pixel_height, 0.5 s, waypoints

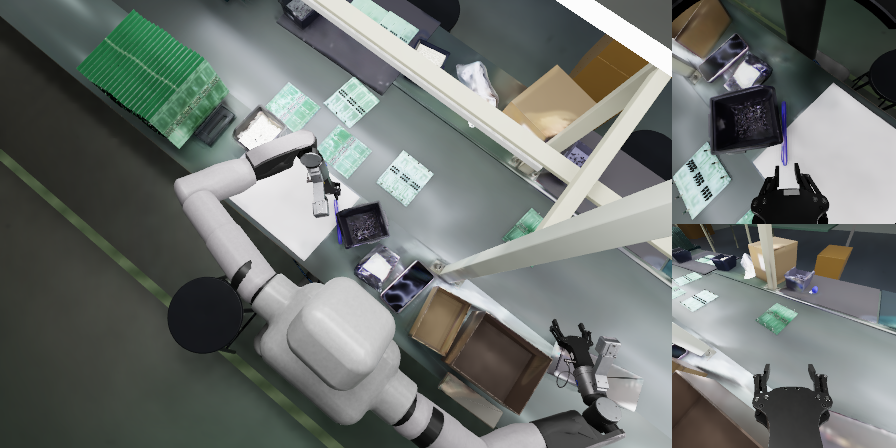R 689 1232 -55, 9 59 80, 99 4 -15, 70. L -8 1313 353, 23 93 -27, -97 21 -12, 28. Camera 1377, 1 98 20, 100 -1 0

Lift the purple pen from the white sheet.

L334202043507499501499
